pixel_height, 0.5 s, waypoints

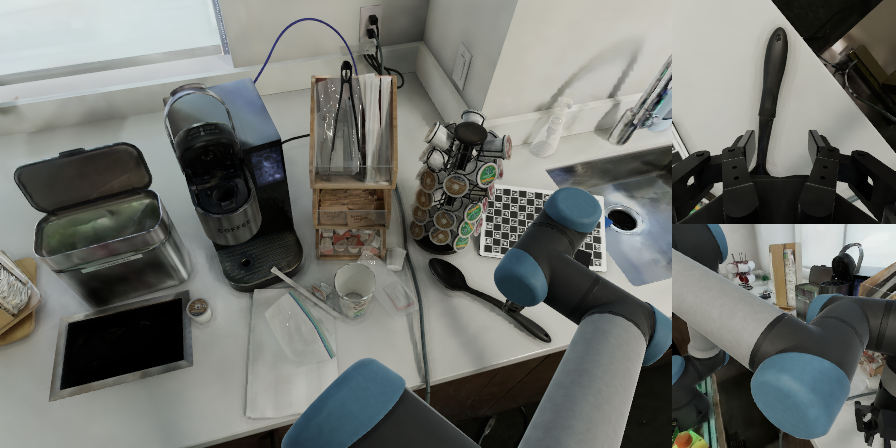R 357 797 404, 0 100 0, -47 0 -88, 48. Camera 912, 0 80 59, 100 1 0

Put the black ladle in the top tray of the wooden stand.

R514301066500518500499
